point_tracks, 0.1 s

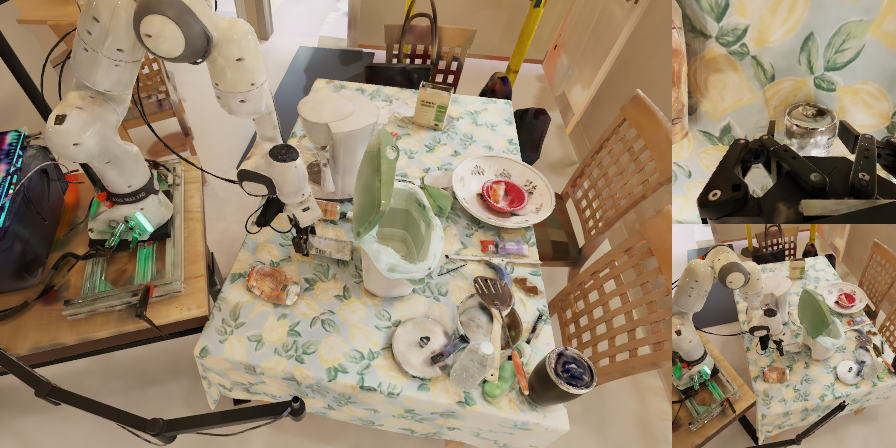R -79 61 1132, 13 66 74, 23 -74 63, 76. Camera 932, 1 -64 -77
0: (302.0, 217.1, 1.044)
1: (305.3, 256.9, 1.102)
2: (313.9, 232.0, 1.163)

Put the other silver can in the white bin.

0: (301.7, 216.7, 1.043)
1: (305.8, 253.9, 1.108)
2: (312.9, 234.1, 1.156)
